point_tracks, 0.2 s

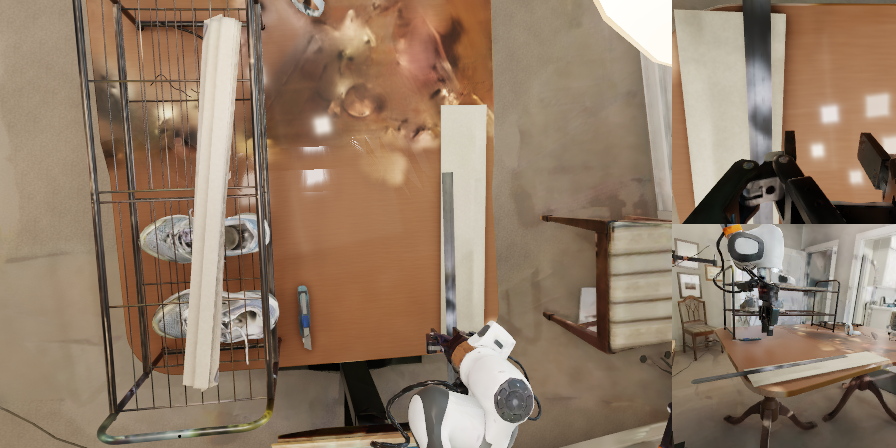R 260 260 1053, -9 -8 99, -100 4 -8, 51. Camera 1122, 9 9 -99
0: (462.9, 351.0, 0.934)
1: (458.6, 331.7, 1.056)
2: (429.8, 333.4, 1.050)

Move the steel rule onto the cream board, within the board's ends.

0: (469.3, 356.9, 0.958)
1: (464.0, 336.9, 1.080)
2: (435.7, 339.1, 1.074)
